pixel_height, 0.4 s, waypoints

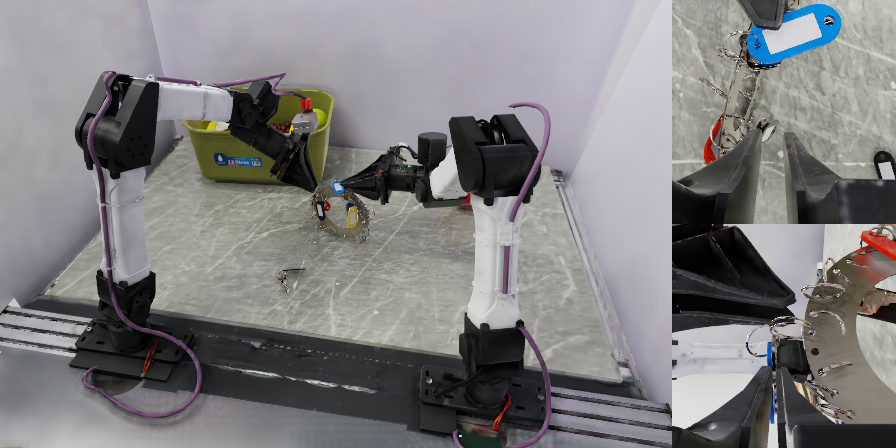R 23 544 819, -95 11 30, 11 99 -4, 3. L -51 546 823, 86 49 -17, -19 -2 -98, 14. Camera 705, 0 62 78, 100 0 0

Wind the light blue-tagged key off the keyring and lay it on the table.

R347183163500500500497 L312182161500500499499
